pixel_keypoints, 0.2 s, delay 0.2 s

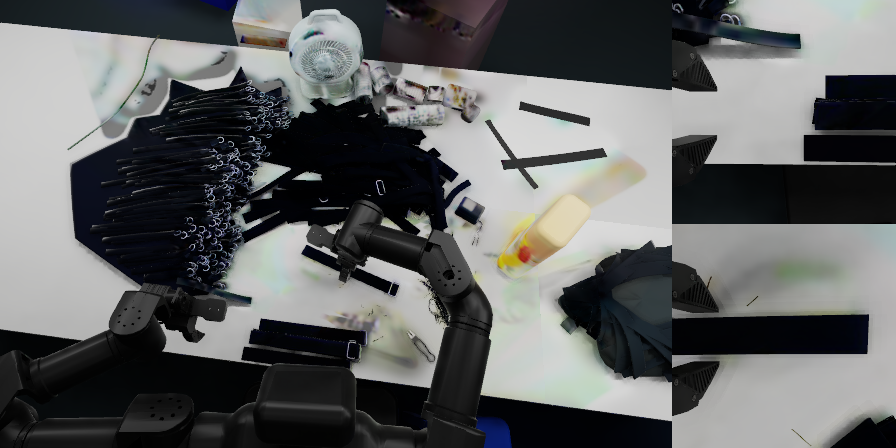R 41 137 1299, -1 39 92, 43 -83 36, 48. L -361 269 1138, 0 39 92, -14 91 -38, 42. Camera 1267, 1 -39 -92

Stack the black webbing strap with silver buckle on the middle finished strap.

R515550503512572510515564496 L352637500363665501369634499
